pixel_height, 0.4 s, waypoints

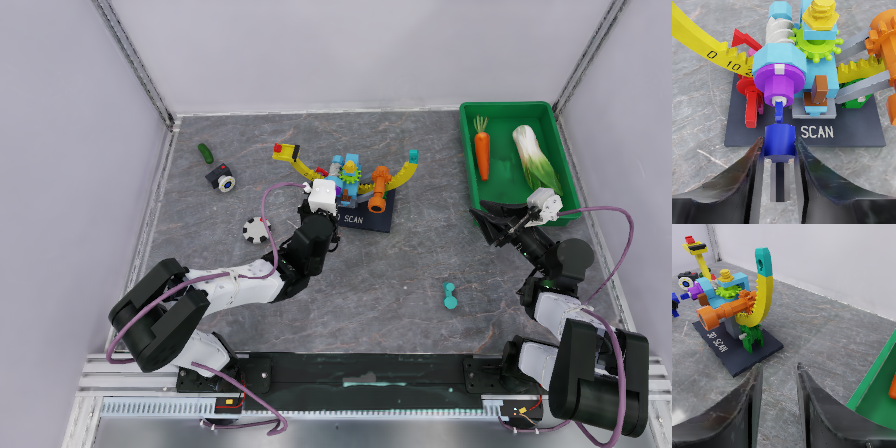R 262 746 441, -63 -15 76, 77 0 64, 24. L -55 817 482, 16 26 95, 99 -1 -17, 21. Camera 948, -4 88 48, 100 4 0

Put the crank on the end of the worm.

R481207201499500500499 L327211129499501501485
